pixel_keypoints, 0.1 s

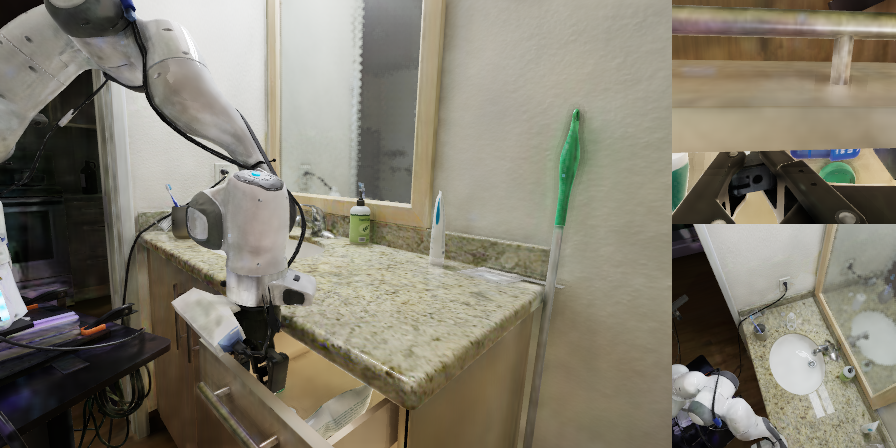R -133 269 536, -9 97 23, -69 -23 69, 67. Camera 240, 2 -99 -16

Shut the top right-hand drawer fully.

R421624487434751484404704491
